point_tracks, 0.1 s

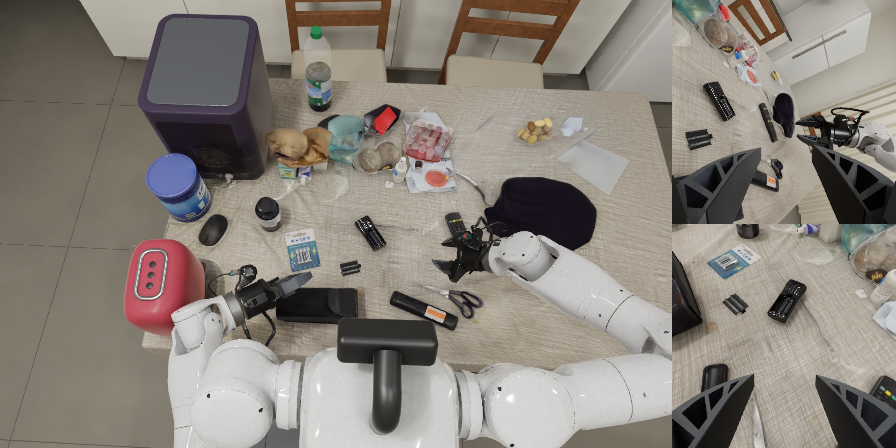R 270 78 1139, -53 0 85, 52 -79 33, 51. L -74 122 1043, 84 -37 39, 37 -11 -92, 52. Camera 1234, 0 -39 -92
0: (480.3, 257.5, 1.038)
1: (436.0, 266.0, 1.127)
2: (448.4, 243.4, 1.151)
10: (257.3, 298.8, 0.997)
11: (309.2, 276.1, 1.010)
12: (299.6, 276.3, 1.076)

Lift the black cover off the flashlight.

0: (448.9, 252.7, 1.060)
1: (411.5, 268.6, 1.149)
2: (418.6, 245.6, 1.173)
10: (272.1, 309.9, 1.017)
11: (322.2, 287.3, 1.012)
12: (318.7, 291.6, 1.080)
